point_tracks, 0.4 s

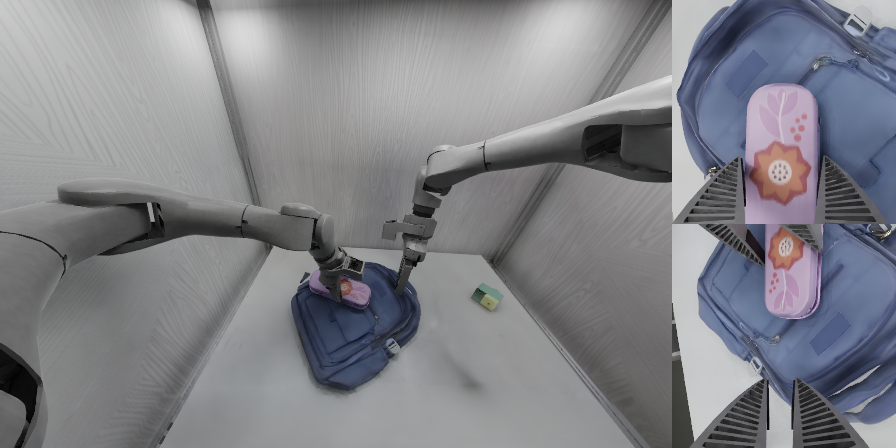R 201 200 598, -17 95 28, 28 -22 93, 25. L 29 225 661, 23 64 73, -33 76 -56, 82. Base. Camera 675, 0 -83 -55
0: (409.7, 252.7, 0.565)
1: (399.5, 290.7, 0.577)
2: (399.0, 283.1, 0.620)
10: (336.3, 272.5, 0.573)
11: (339.4, 302.3, 0.633)
12: (348.5, 274.6, 0.690)
base: (0.000, 0.000, 0.000)

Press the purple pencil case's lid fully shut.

0: (409.7, 252.7, 0.565)
1: (399.5, 290.9, 0.576)
2: (399.0, 283.0, 0.620)
10: (335.9, 270.4, 0.581)
11: (338.3, 301.5, 0.634)
12: (347.1, 276.0, 0.693)
